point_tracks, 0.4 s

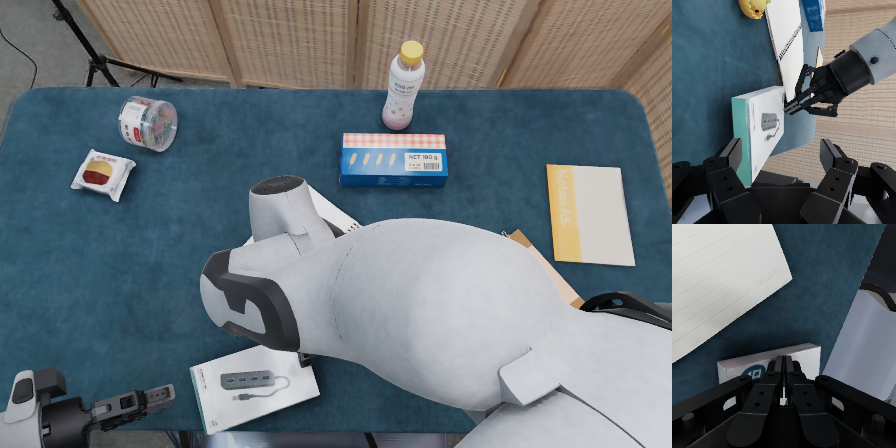R -52 222 772, 7 83 55, 34 50 -80, 1. L -258 262 695, 88 -16 44, 33 -45 -83, 71. Camera 842, 1 -37 -93
0: (296.5, 303.4, 0.706)
1: (303.2, 351.5, 0.780)
2: (306.9, 360.7, 0.763)
10: (75.5, 425.1, 0.642)
11: (166.3, 392.8, 0.658)
12: (164.6, 401.3, 0.733)

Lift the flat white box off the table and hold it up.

0: (320.5, 302.4, 0.743)
1: (311.7, 352.7, 0.808)
2: (316.7, 360.6, 0.793)
10: (75.4, 425.2, 0.642)
11: (166.2, 392.8, 0.658)
12: (164.5, 401.3, 0.733)
